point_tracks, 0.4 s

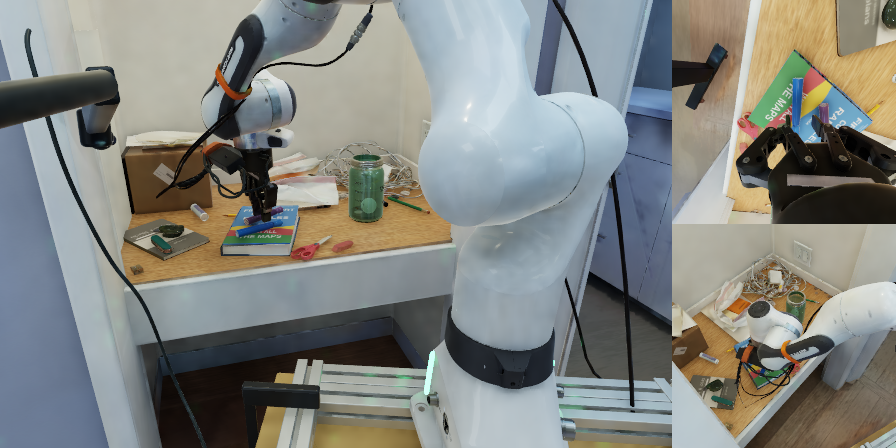R -175 -24 1099, 3 90 44, -59 -33 73, 42. Camera 482, 0 -92 -39
0: (256.3, 165.6, 1.047)
1: (268.3, 218.3, 1.076)
2: (255.8, 209.8, 1.122)

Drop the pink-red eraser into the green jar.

0: (283.1, 153.8, 1.025)
1: (294.2, 208.2, 1.051)
2: (280.2, 200.8, 1.096)
